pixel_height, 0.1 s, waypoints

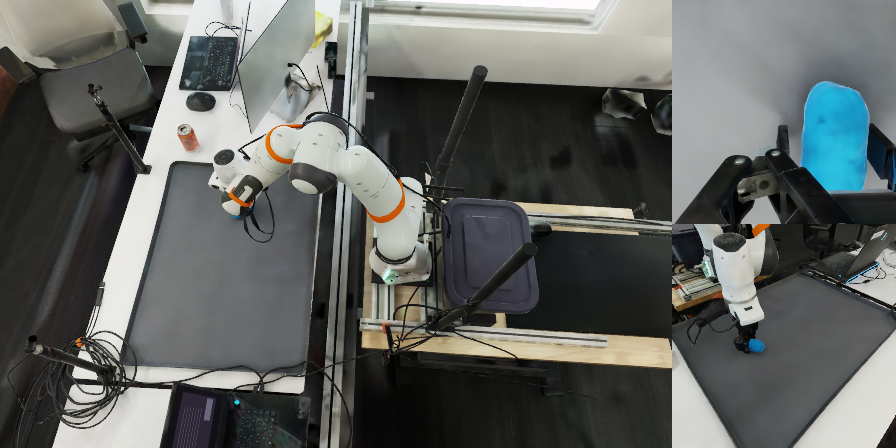R -338 1466 804, 1 100 1, 50 1 -87, 56. Camera 1485, 1 89 45, 100 -1 0

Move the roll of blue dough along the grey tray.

R243209020498500500469
